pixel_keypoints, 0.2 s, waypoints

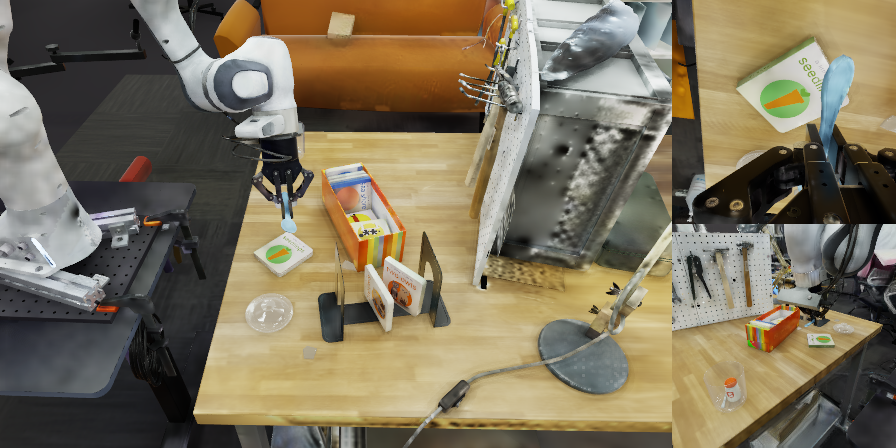R -105 -25 959, 8 94 33, 98 -13 13, 11. Camera 724, 0 -74 -67

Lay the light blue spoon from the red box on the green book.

R442412507441495502451494499
